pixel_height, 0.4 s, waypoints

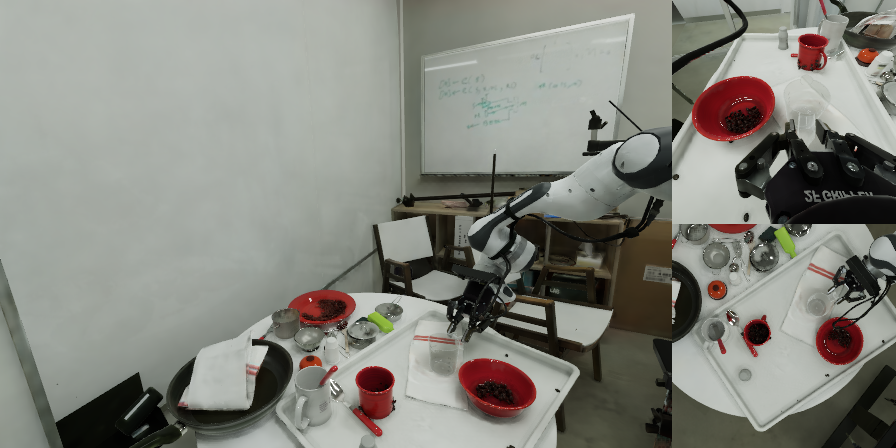R 306 542 795, -59 61 -52, -66 1 75, 33. Camera 627, -1 25 97, 100 6 0

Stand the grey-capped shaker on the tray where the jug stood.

R459322125503497500550
